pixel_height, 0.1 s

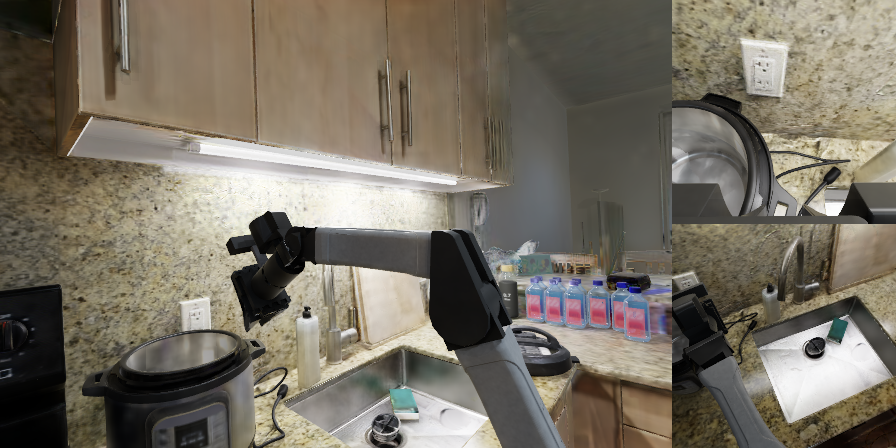R -170 190 660, -57 53 63, 69 -10 71, 31. Camera 576, 0 -1 100, 100 4 0

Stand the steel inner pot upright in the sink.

R246315405507499504501
